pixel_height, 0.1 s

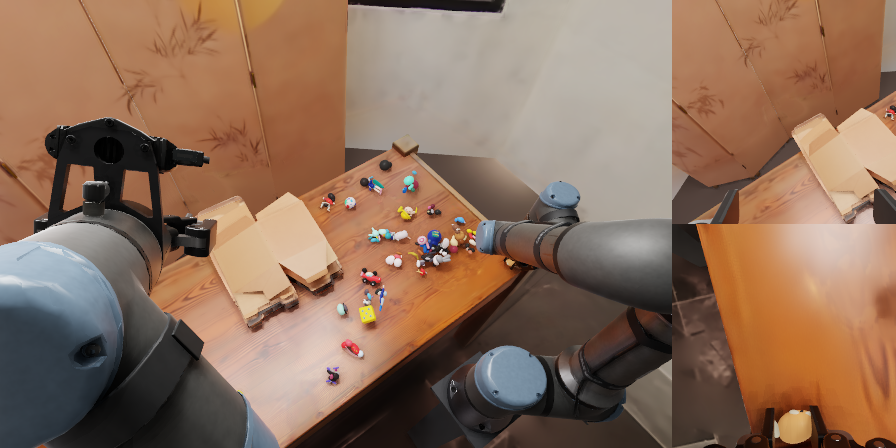R 505 1013 557, 0 100 0, -39 0 92, 26. L -213 368 258, -27 68 68, 96 28 11, 87. Camera 1033, 0 83 56, 100 0 0

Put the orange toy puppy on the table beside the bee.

R512262025500500500474 L147219664500500500501
